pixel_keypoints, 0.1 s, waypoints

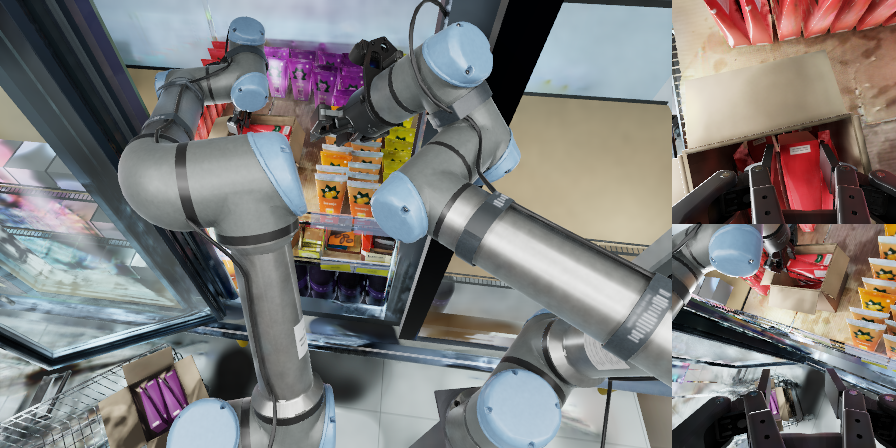R -15 -155 738, -54 14 83, 84 5 54, 48. L -257 -258 1127, -23 47 85, 31 -79 53, 41. Camera 928, -2 -56 -83

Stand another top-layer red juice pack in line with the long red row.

R532335500474366498508376502 L409313502412348504402373500
